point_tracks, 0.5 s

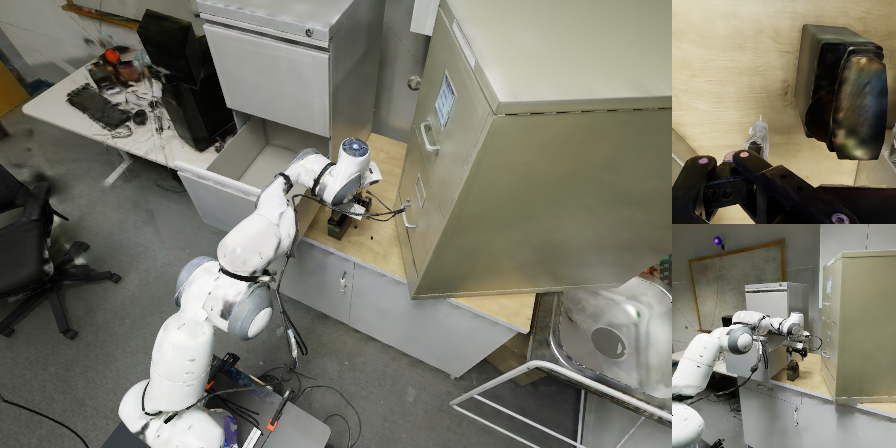R 41 -59 1205, -2 39 92, -90 -41 16, 82. Camera 1104, 0 -57 -82
0: (349.9, 189.7, 1.094)
1: (361.5, 212.6, 1.197)
2: (334.6, 200.7, 1.213)

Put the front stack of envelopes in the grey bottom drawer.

0: (340.7, 191.0, 1.112)
1: (350.8, 215.7, 1.212)
2: (325.6, 201.7, 1.229)
